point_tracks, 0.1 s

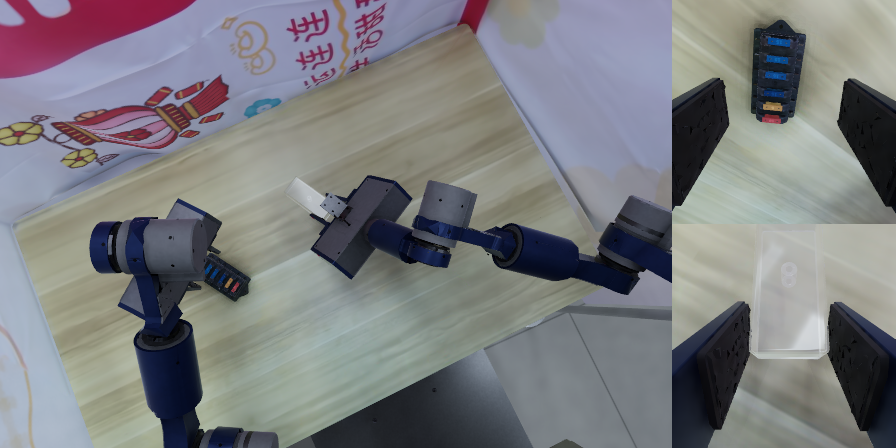R -19 -26 813, -43 -21 88, 61 -79 11, 38. L -220 70 741, 0 16 99, 44 -88 14, 58. Camera 868, 1 -16 -99
0: (357.3, 223.4, 0.708)
1: (315.7, 222.3, 0.810)
2: (335.5, 197.1, 0.817)
10: (176.6, 261.3, 0.622)
11: (213.3, 245.6, 0.746)
12: (190.3, 288.1, 0.736)

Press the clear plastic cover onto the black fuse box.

0: (334.2, 232.7, 0.694)
1: (293.0, 240.8, 0.791)
2: (302.1, 215.8, 0.799)
10: (198.4, 246.5, 0.626)
11: (223.9, 231.0, 0.750)
12: (216.2, 277.6, 0.739)
